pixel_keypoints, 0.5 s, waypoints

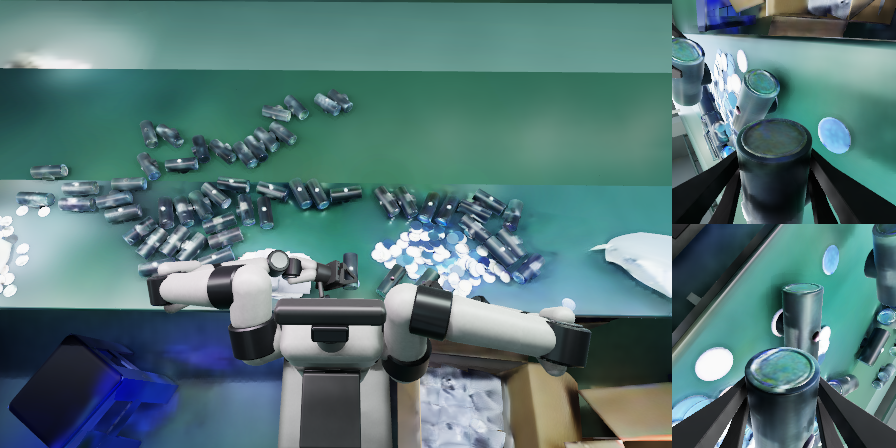R 244 211 1162, -49 -4 87, -58 -73 -36, 45. L 41 176 1196, 80 29 53, -61 35 71, 45. Camera 1233, 0 -46 -89

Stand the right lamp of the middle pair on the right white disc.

R611626506586621504578603507 L483575502510591498521584504
